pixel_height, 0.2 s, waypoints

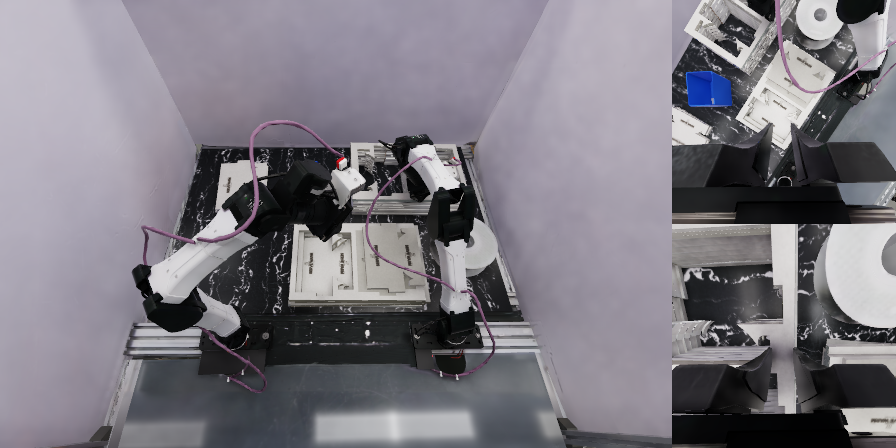R 310 859 645, 61 80 4, 0 5 -100, 34. L 8 616 379, 61 67 42, 56 0 -83, 30. Camera 956, 1 85 52, 100 -2 0

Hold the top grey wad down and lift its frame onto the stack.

R422195096499500500466 L335222340500500500501
